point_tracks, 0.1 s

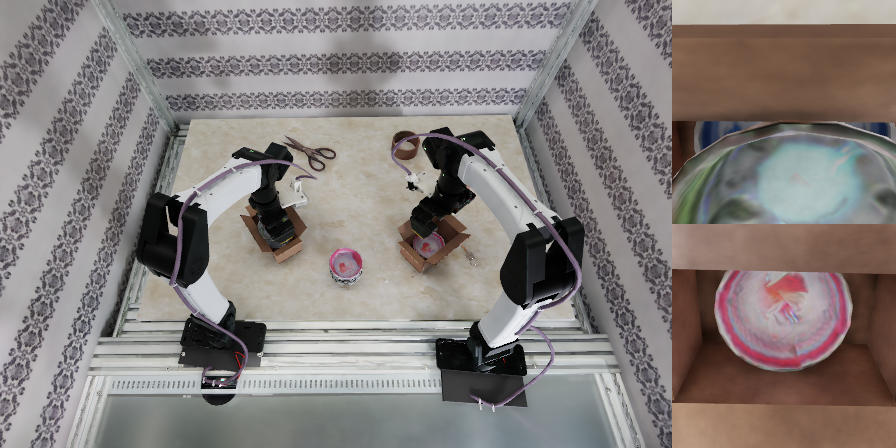R 243 -10 884, 3 51 86, 77 -56 31, 92. L -161 1 965, 1 50 87, 56 72 -42, 80. Camera 925, -2 -50 -87
0: (449.8, 190.1, 0.781)
1: (421.8, 233.3, 0.867)
2: (453.9, 207.0, 0.901)
10: (265.8, 198.5, 0.861)
11: (283.6, 238.5, 0.944)
12: (264.7, 210.8, 0.986)

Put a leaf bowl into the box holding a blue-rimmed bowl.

0: (449.9, 190.1, 0.781)
1: (421.6, 233.6, 0.866)
2: (454.1, 206.9, 0.901)
10: (267.0, 202.3, 0.875)
11: (283.8, 238.6, 0.962)
12: (267.7, 214.8, 0.998)
